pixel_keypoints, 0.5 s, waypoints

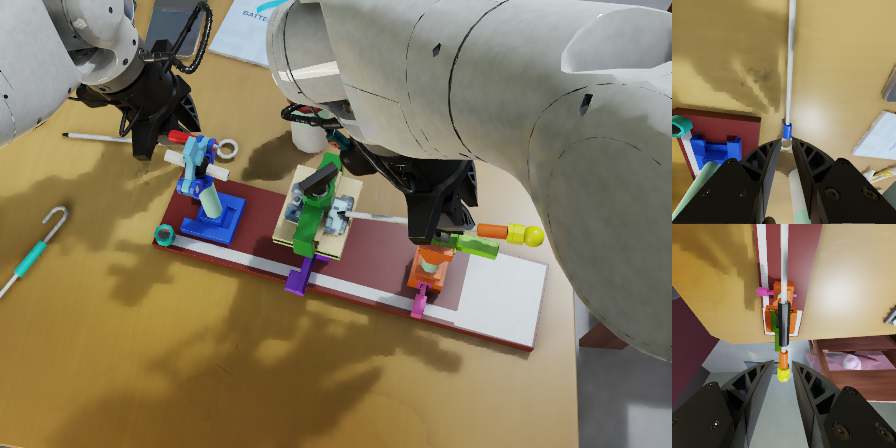R 134 -14 698, 47 46 75, 23 -89 40, 22. L -183 -115 906, 29 34 90, 9 -94 32, 23. Camera 834, 0 -41 -91

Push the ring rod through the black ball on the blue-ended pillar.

R590379500633505501640454499 L323314542372360536368400539
